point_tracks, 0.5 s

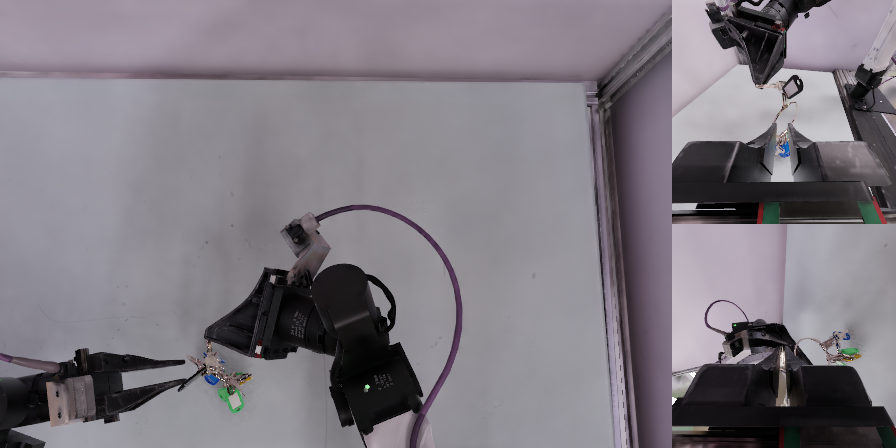R -139 124 779, -90 -19 40, 38 14 92, 7. L -199 183 808, 98 -18 4, 19 96 -21, 17. Camera 1016, 0 -20 -98
0: (308.2, 355.9, 0.731)
1: (212.7, 328.7, 0.767)
2: (224.9, 328.6, 0.791)
10: (75.9, 392.3, 0.803)
11: (175.6, 388.7, 0.804)
12: (171.6, 358.5, 0.811)

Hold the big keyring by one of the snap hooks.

0: (307.9, 342.8, 0.737)
1: (209.0, 330.4, 0.767)
2: (217.4, 328.8, 0.786)
10: (75.9, 392.2, 0.803)
11: (175.6, 388.6, 0.804)
12: (171.6, 358.5, 0.811)
